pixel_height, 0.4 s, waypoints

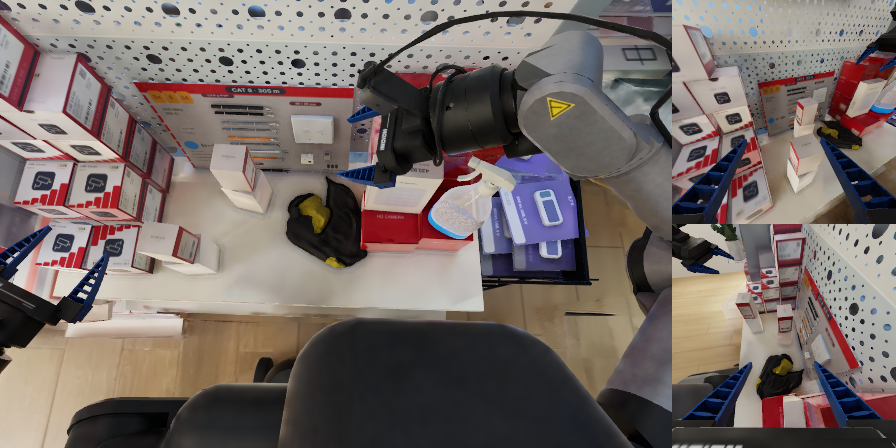R 23 486 264, -74 66 13, 17 0 99, 91. L -396 517 112, 39 25 89, 92 0 -40, 101. Camera 838, 0 96 28, 100 0 0

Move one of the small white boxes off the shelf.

R272149288498497484502
